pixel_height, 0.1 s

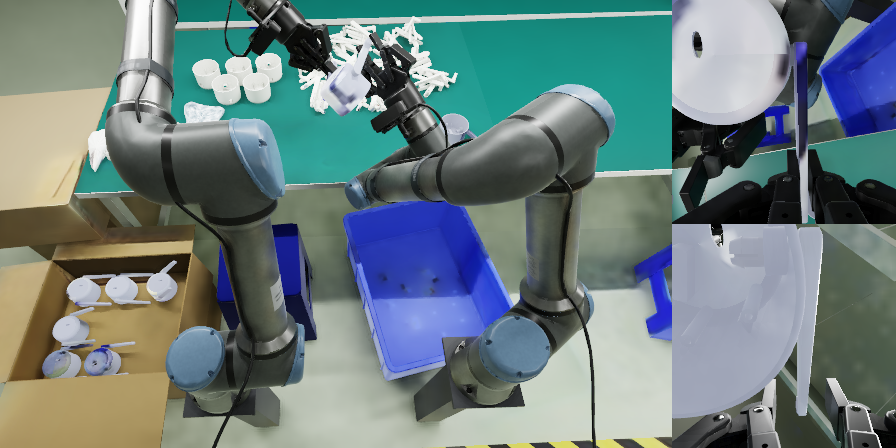R 63 530 759, -56 -56 61, 62 -77 -15, 36. L -13 599 759, 71 62 -34, -61 78 16, 7. Camera 1005, -1 86 52, 100 1 0

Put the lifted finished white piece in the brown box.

R368044475500500500501 L328074403505503500493
